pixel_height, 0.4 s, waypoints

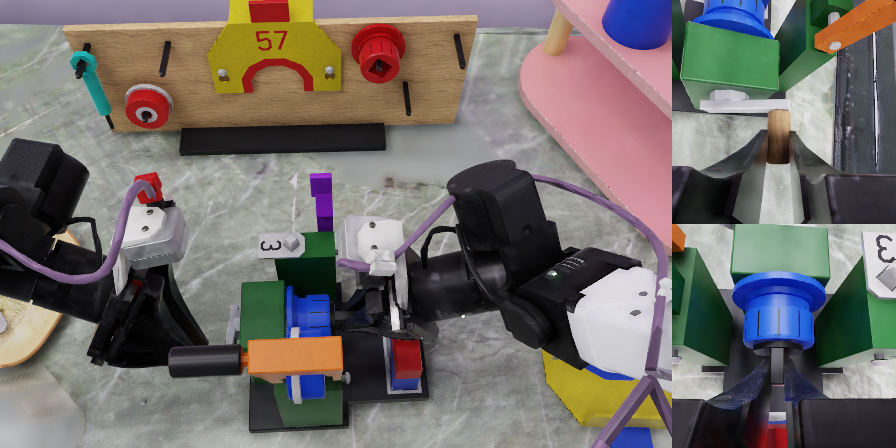R 7 599 246, -91 43 0, -5 -10 99, 10. L -137 572 208, 88 46 -14, 4 -35 -93, 19. Camera 706, -1 86 51, 100 1 0

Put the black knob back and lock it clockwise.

R349318107501500501490 L195348132502500500489
